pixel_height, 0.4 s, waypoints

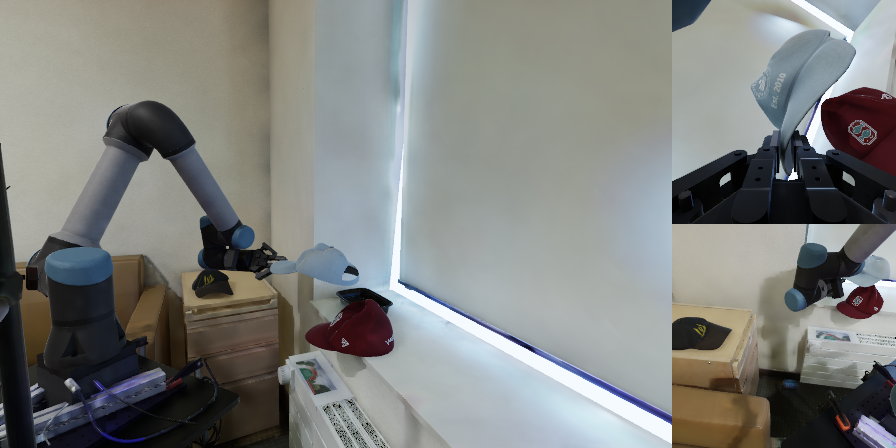R -177 272 1080, 96 -5 -28, -10 86 -50, 10. Camera 530, 0 13 99, 100 -2 0

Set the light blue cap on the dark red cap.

R321271229497526496490
